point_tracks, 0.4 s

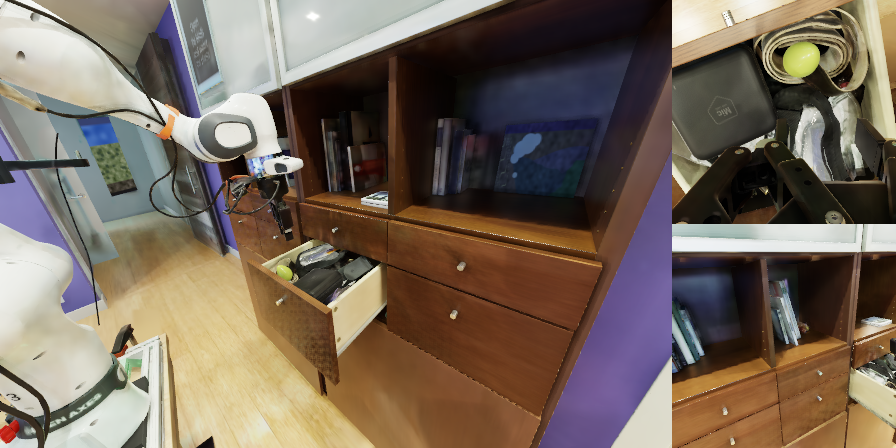R -141 28 625, 17 91 38, -46 -27 85, 53. Camera 188, -8 -93 -36
0: (274.6, 193.1, 0.579)
1: (290.0, 238.1, 0.594)
2: (282.9, 230.1, 0.656)

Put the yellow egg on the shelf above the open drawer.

0: (278.6, 200.2, 0.594)
1: (284.3, 246.6, 0.593)
2: (286.9, 237.7, 0.662)
